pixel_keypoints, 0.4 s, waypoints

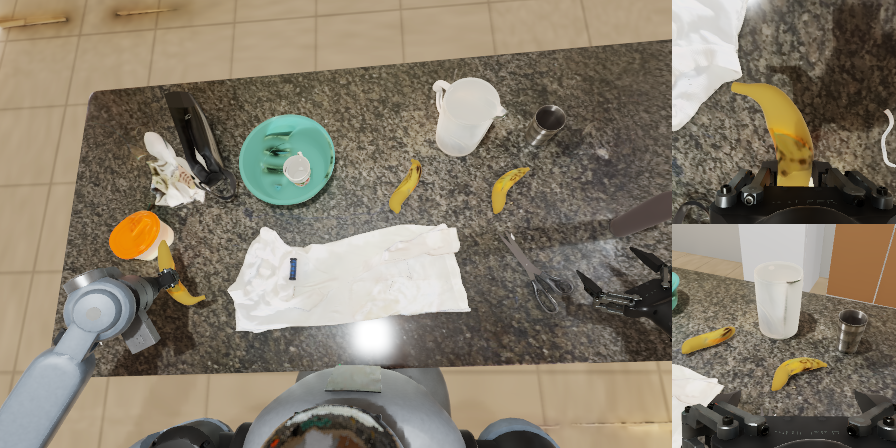R 483 63 746, -25 -57 78, 92 -40 1, 103. L -371 120 917, -5 -4 100, -90 43 -3, 31. Camera 1020, -10 -27 -96

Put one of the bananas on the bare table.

L346497540354492535373483533
